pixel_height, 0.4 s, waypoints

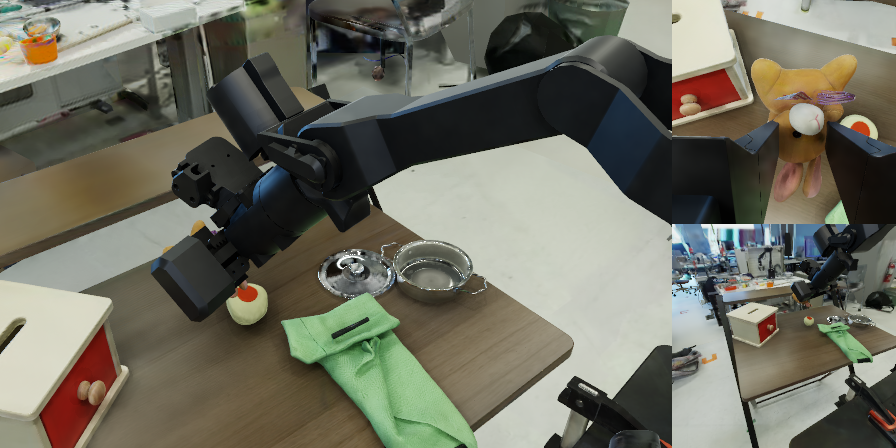R -118 423 514, -56 75 36, 53 0 85, 24. Camera 576, 0 59 81, 100 0 0

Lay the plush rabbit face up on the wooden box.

R095292166503491505495
